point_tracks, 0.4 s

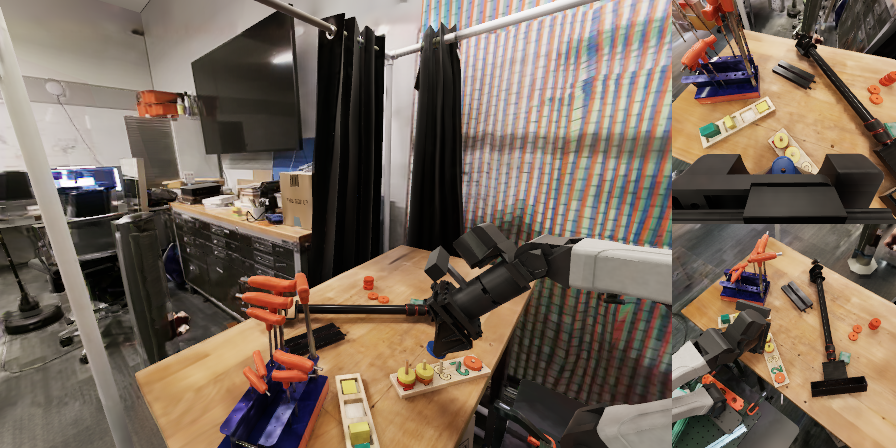R 199 232 517, -62 63 47, 42 -24 87, 32. Camera 470, -2 -97 -24
0: (497.1, 316.4, 0.461)
1: (439.4, 355.1, 0.495)
2: (441.8, 337.9, 0.540)

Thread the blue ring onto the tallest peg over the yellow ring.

0: (490.2, 325.7, 0.453)
1: (428.2, 353.0, 0.504)
2: (433.6, 340.5, 0.537)
